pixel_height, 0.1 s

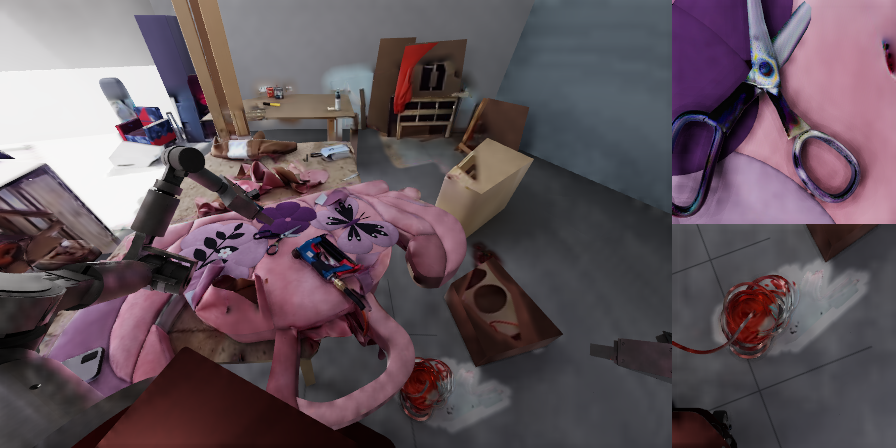R 544 476 155, 20 87 46, 92 0 -39, 74. L -244 483 603, 44 83 33, 61 -1 -79, 73. Base. Head 23 41. Camera 723, 0 66 75, 100 0 0

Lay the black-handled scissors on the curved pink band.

R626360246500500500500 L272219207498505502501 B500500500
